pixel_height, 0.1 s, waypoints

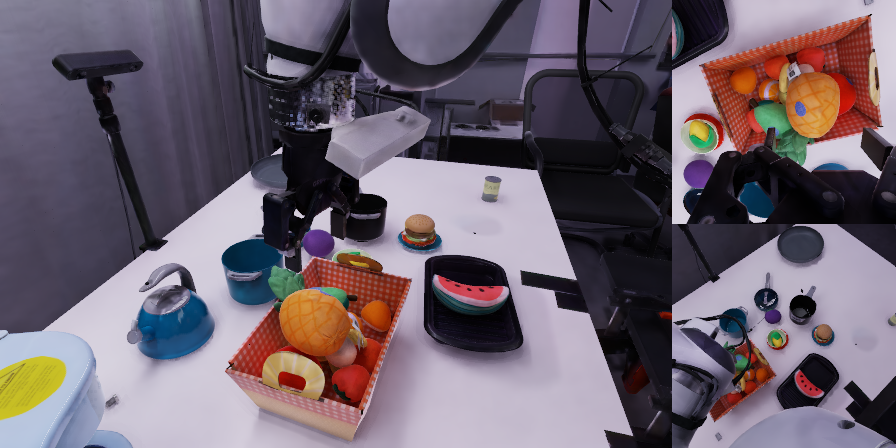R -25 277 411, 0 100 1, -59 1 -80, 86. Camera 494, 0 50 87, 100 1 0

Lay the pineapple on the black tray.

R312259210499500500499
